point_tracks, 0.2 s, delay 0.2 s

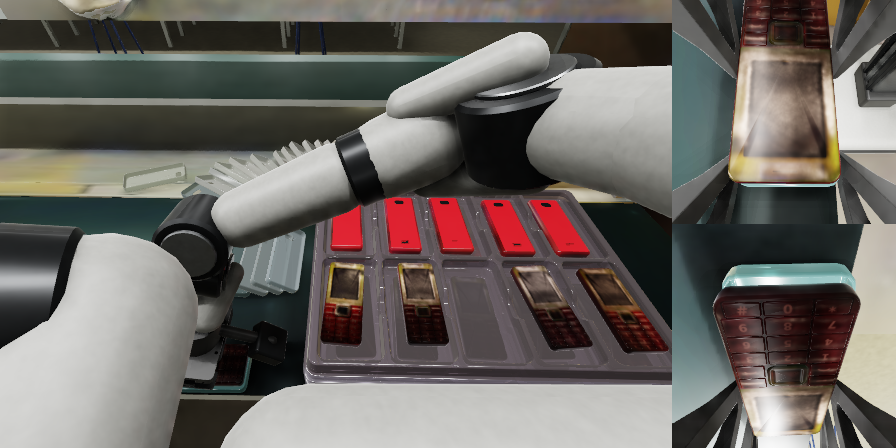R -193 193 464, -26 67 69, -2 72 -70, 55. L -256 208 478, 71 49 51, -1 72 -69, 60. Base. Camera 501, 0 -70 -72
0: (195.7, 322.0, 0.381)
1: (206.1, 336.2, 0.490)
2: (189.5, 390.5, 0.438)
10: (64.8, 342.2, 0.417)
11: (147.1, 398.2, 0.451)
12: (168.0, 341.5, 0.506)
base: (0.000, 0.000, 0.000)

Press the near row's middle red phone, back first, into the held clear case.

0: (196.2, 323.1, 0.382)
1: (205.4, 340.6, 0.487)
2: (191.4, 386.9, 0.443)
10: (64.8, 342.2, 0.417)
11: (148.6, 394.4, 0.454)
12: (167.0, 344.5, 0.502)
